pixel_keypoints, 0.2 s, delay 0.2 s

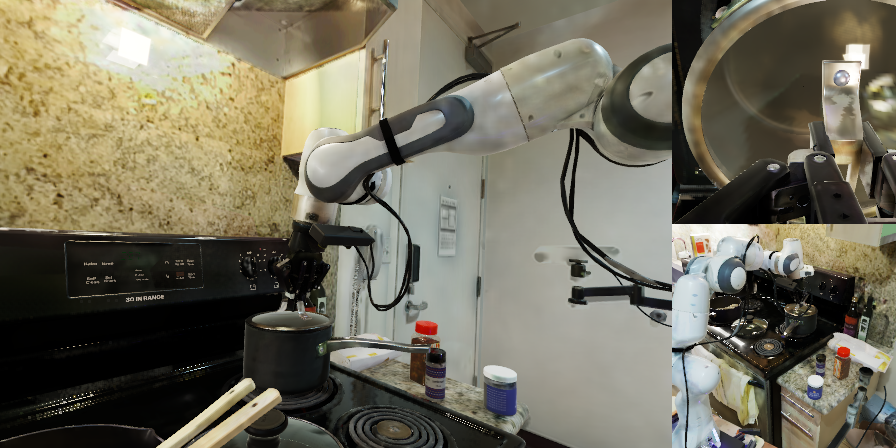R -80 160 686, -19 98 10, -68 -6 -73, 18. Camera 360, 5 -100 3

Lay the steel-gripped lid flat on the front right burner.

R471508502464593492457594512
